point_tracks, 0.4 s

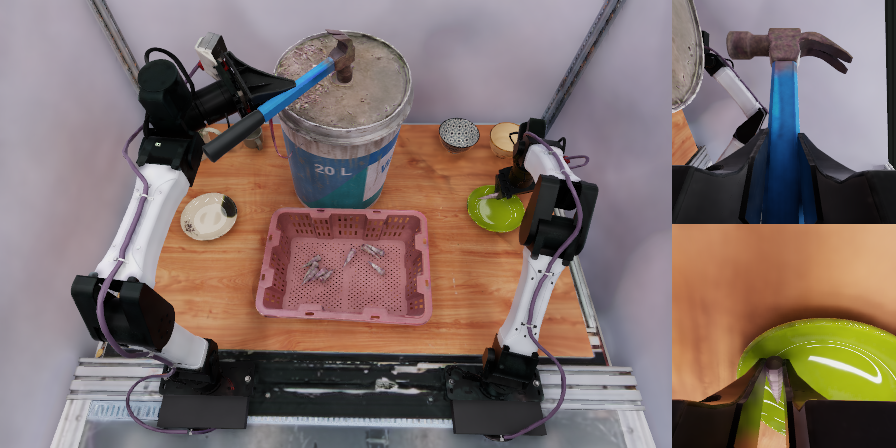R 448 -82 1142, 23 28 93, 15 94 -32, 14. L -79 -223 693, 87 -47 15, -2 -33 -94, 25. Camera 968, -2 -51 -86
0: (507.9, 176.7, 1.030)
1: (499.6, 188.0, 1.147)
2: (503.1, 199.4, 1.136)
10: (221.6, 119.9, 0.676)
11: (286.1, 79.2, 0.672)
12: (289.7, 96.5, 0.714)

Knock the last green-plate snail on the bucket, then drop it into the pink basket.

0: (510.8, 158.2, 0.960)
1: (500.3, 166.2, 1.079)
2: (502.6, 173.6, 1.076)
10: (221.6, 119.9, 0.675)
11: (287.2, 84.2, 0.684)
12: (288.8, 91.9, 0.702)
